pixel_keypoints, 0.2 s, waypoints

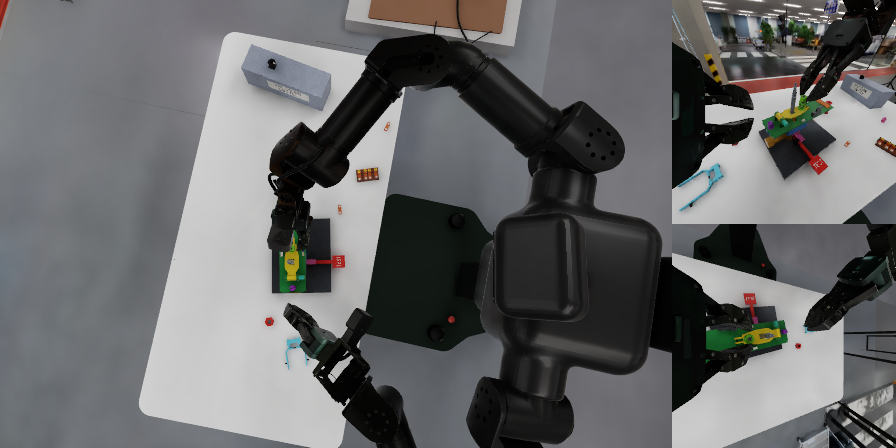R -115 58 1027, -9 59 80, -98 -18 2, 27. L -114 215 1007, -56 -45 70, 57 39 72, 17. Camera 1193, 1 -11 -99

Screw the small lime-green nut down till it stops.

R451491502462533502447532502 L480671500459627497452624503
